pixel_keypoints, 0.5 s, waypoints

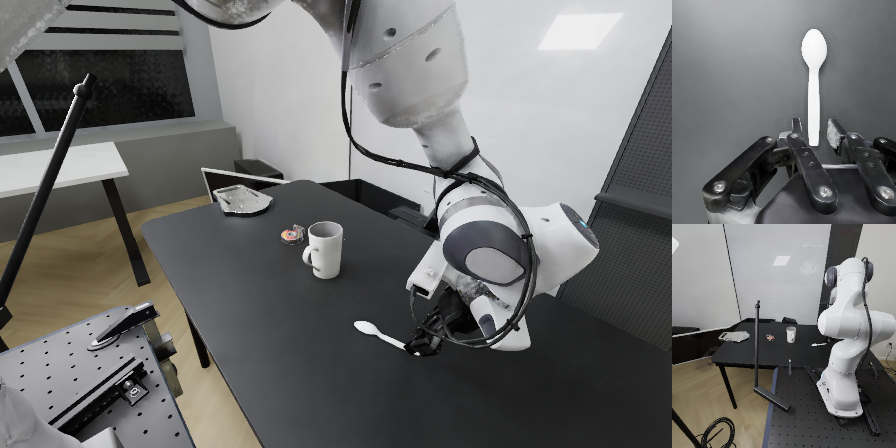R 149 222 607, -44 64 63, 53 -39 76, 32. Camera 518, 0 -88 -48

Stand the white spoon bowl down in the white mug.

R614623504567676513576652504
